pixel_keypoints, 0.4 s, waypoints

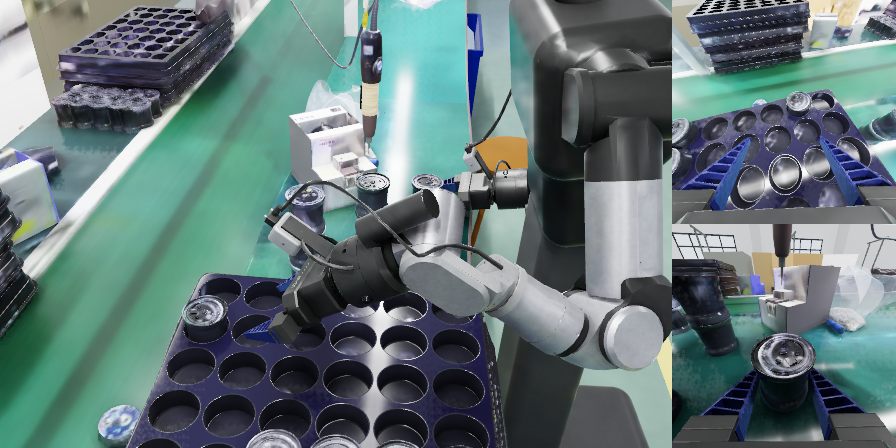R 205 -67 1492, -95 0 30, 25 -56 79, 63. L -97 119 909, -78 31 55, 35 -52 78, 103. Camera 838, 0 -82 -57

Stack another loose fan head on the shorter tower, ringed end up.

R639424481585435486586422465
